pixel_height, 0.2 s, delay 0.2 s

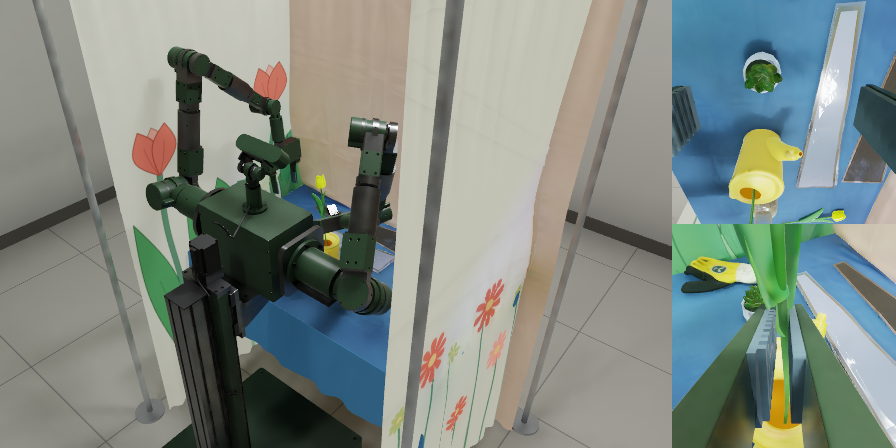R -36 1093 1608, -40 52 76, 89 3 45, 7. L -179 1058 1791, 8 99 -7, 64 0 77, 86. Camera 1289, 0 56 83, 100 0 0

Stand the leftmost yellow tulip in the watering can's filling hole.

R326227179500500501493 L285185231500500500499
